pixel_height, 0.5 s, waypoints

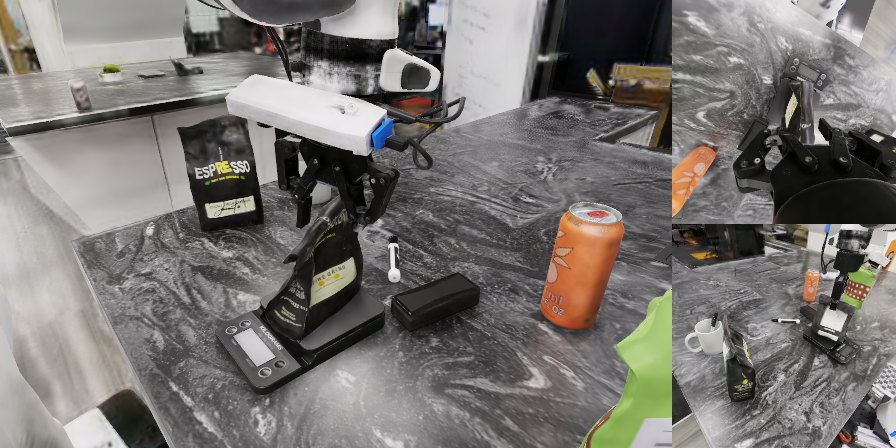R -20 241 441, -15 99 7, -85 -17 49, 61. Camera 388, -2 47 88, 100 3 0

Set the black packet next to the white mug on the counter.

R325229147501500501510
